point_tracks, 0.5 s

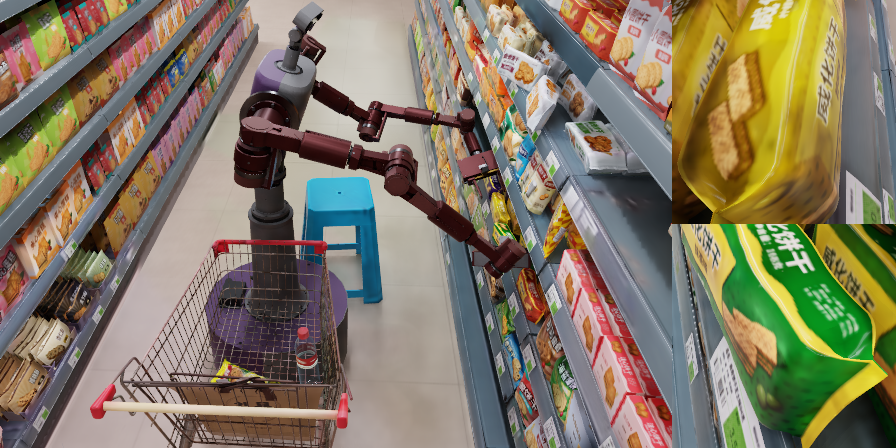R 530 79 1822, 39 -14 91, 92 1 -39, 76. L 560 -117 2124, 19 83 -52, -95 29 11, 76. Base. Head -8 34. Camera 921, 0 -83 -56
0: (502.6, 257.2, 1.713)
1: (492.1, 249.3, 1.841)
2: (524.2, 250.2, 1.803)
10: (481.2, 165.3, 2.186)
11: (478.9, 195.4, 2.129)
12: (505.1, 187.4, 2.118)
base: (0.000, 0.000, 0.000)
head: (-0.139, 0.591)

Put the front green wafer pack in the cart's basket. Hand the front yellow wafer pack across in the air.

0: (503.2, 253.7, 1.728)
1: (492.8, 253.1, 1.857)
2: (524.8, 254.0, 1.818)
10: (482.6, 167.9, 2.167)
11: (480.0, 200.9, 2.131)
12: (506.3, 193.2, 2.120)
head: (-0.138, 0.593)
